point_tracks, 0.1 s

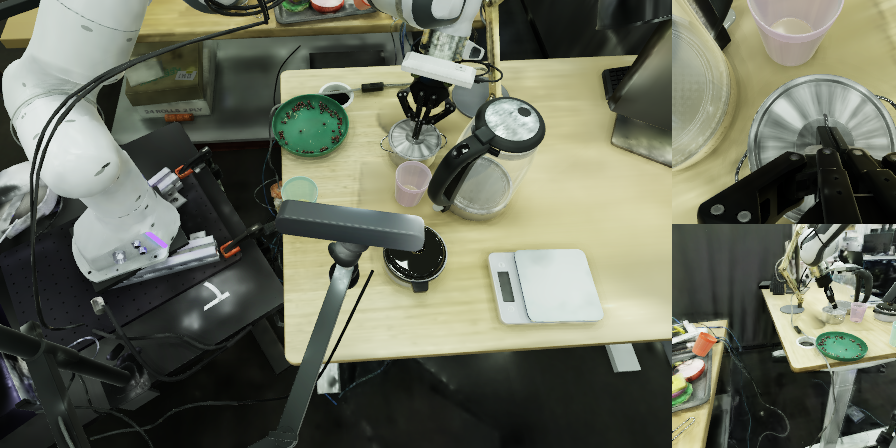R 179 -202 955, -17 80 58, -94 -31 15, 4. Camera 836, 1 -45 -89
0: (432.9, 79.1, 0.885)
1: (421.8, 134.2, 0.953)
2: (411.4, 131.2, 0.956)

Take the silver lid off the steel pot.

0: (432.2, 76.4, 0.880)
1: (419.8, 131.8, 0.948)
2: (411.1, 129.2, 0.951)
